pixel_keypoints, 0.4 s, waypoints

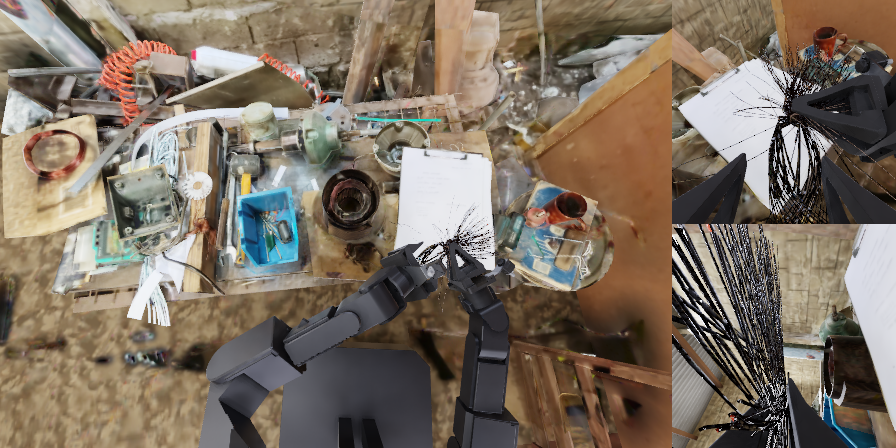R 260 54 677, -44 -90 6, -7 10 99, 8. L 195 72 657, 70 -41 58, 53 85 -4, 59. Camera 885, 0 -25 -97

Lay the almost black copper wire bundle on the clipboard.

R644603512617537508613535497 L535591465582579463569530465
